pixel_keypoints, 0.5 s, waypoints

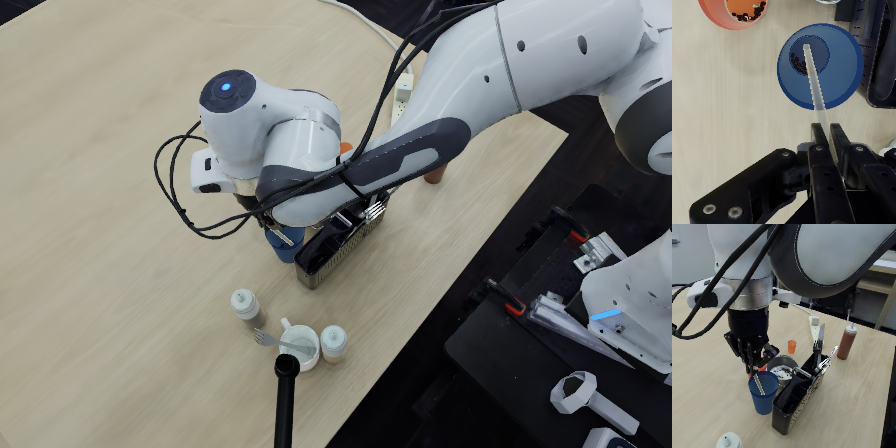R -132 -2 809, -1 45 89, 78 56 -27, 9. Camera 921, 0 -45 -89

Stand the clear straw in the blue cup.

R419447498425493497432502500
